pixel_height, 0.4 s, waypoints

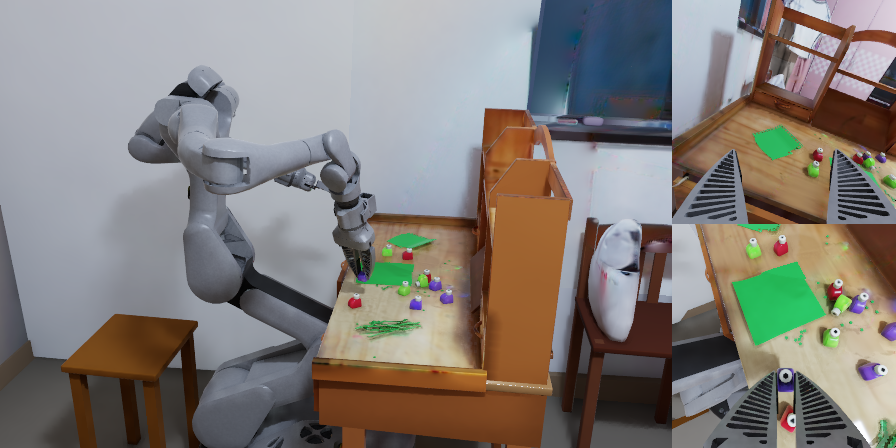R 72 725 1614, 18 93 33, 86 2 -52, 22. L 37 647 2029, 92 37 -10, 2 -31 -95, 119. Camera 795, 0 34 94, 100 0 0

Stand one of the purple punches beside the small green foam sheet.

R378247090499495498495 L348196148500500500499
